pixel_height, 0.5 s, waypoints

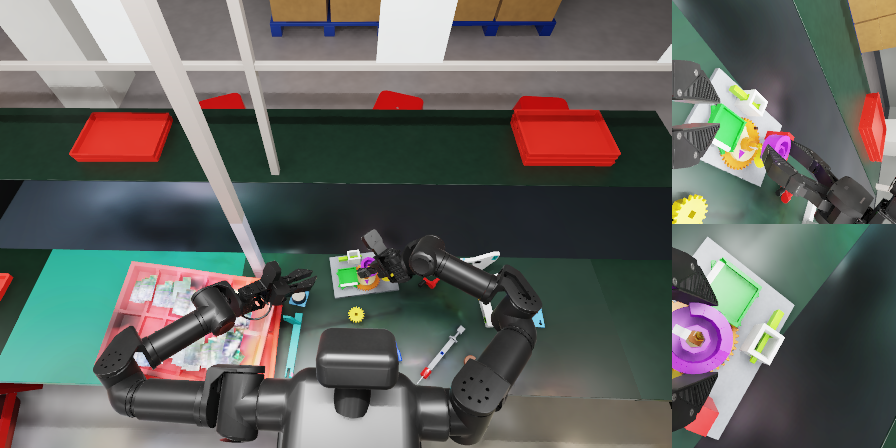R 91 1205 583, -31 87 39, 78 -1 63, 64. L -110 1145 514, 67 53 53, 62 0 -79, 19. Camera 1319, -2 85 53, 100 2 0

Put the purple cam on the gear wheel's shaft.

R366265110500503500460 L311277174500500500501
